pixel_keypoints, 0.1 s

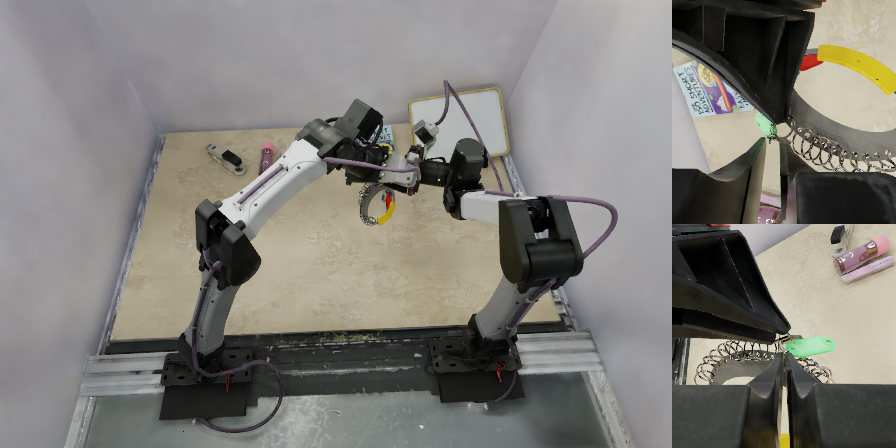R 109 -110 851, -97 -19 15, 23 -58 78, 2. L 82 -113 839, 56 17 81, -18 98 -8, 11. Camera 879, -1 -52 -86

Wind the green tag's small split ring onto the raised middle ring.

R595445500544434503545430497 L508405501533440500536417501
